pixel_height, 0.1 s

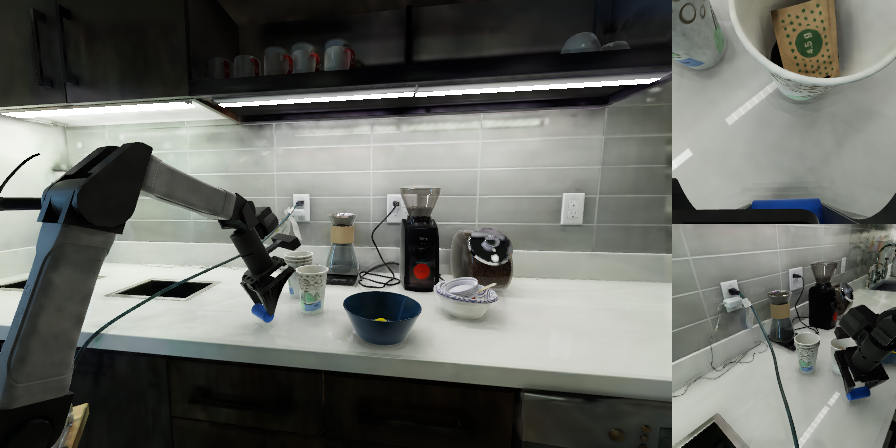R -178 272 640, 33 89 31, 67 0 -74, 57. Camera 315, 0 11 99, 100 1 0

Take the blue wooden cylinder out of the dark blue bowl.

R265309035500501499494
